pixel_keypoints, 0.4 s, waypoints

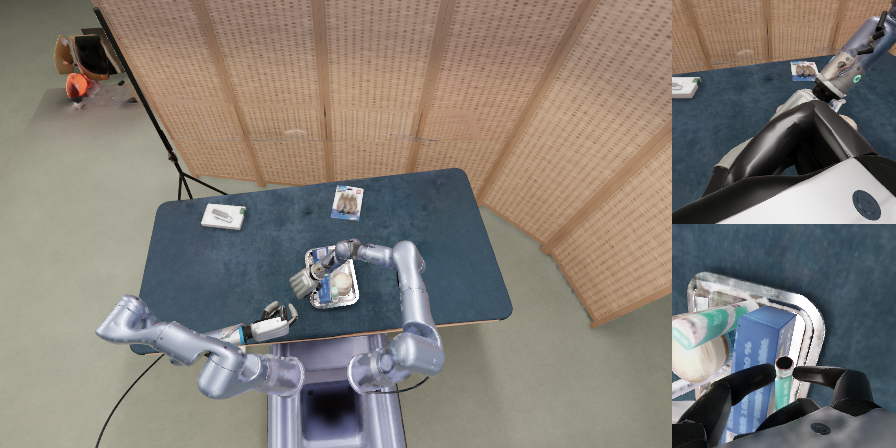R -80 247 1340, 35 34 87, -87 46 17, 13, tips 16 98 103, 5 113 138, -6 83 88, -24 75 84, -40 78 72. L -165 253 1125, 19 -54 82, 98 14 -14, 33, tips -17 92 117, -6 121 143, 6 79 94, 21 77 76, 36 81 62. Camera 1337, -2 -52 -85

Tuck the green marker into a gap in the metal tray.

R465589500485594499473604501t500498505i500504502 L435666500457623499438619501t500500499i500499500
